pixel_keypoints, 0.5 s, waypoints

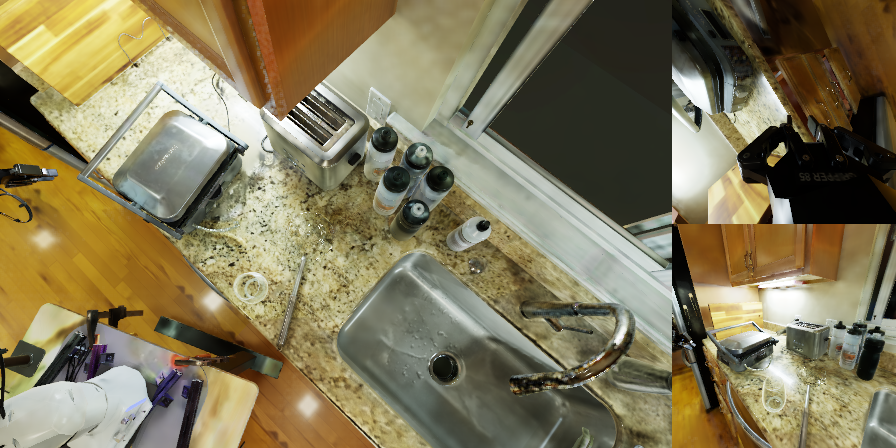R -817 -140 992, 54 -16 82, -79 22 57, 31. Camera 1001, 0 -25 -97

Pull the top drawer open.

R204437675247416663245436659
